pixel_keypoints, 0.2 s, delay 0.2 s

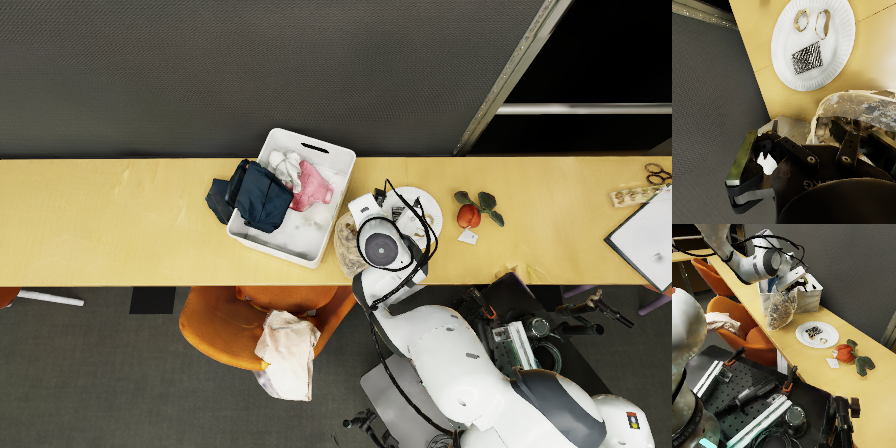R 103 -38 1066, 4 -26 97, -27 93 26, 88. Camera 1182, -1 -30 -95

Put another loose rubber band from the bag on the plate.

R537490485541452490529504486
